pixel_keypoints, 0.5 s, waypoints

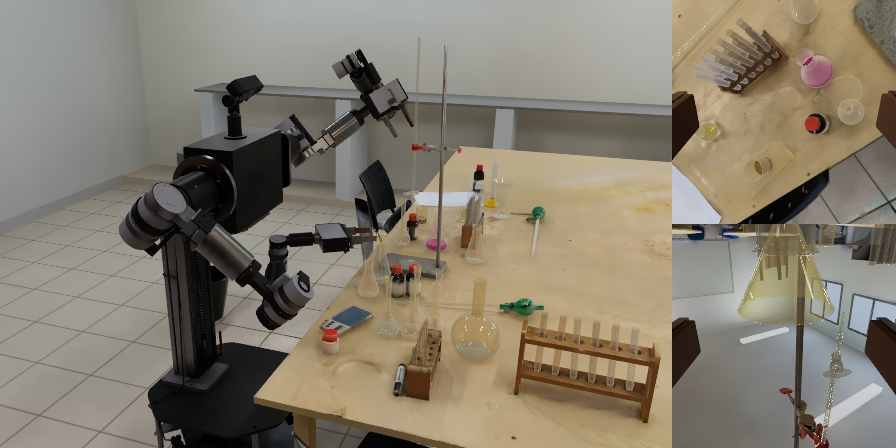R 106 33 1974, 98 -7 19, -20 -33 92, 71. L 238 -339 2206, 51 85 12, -77 51 -39, 74. Camera 874, 0 -94 -34

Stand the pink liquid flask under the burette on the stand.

R495515497536519495528502500 L573362512564411500589409490
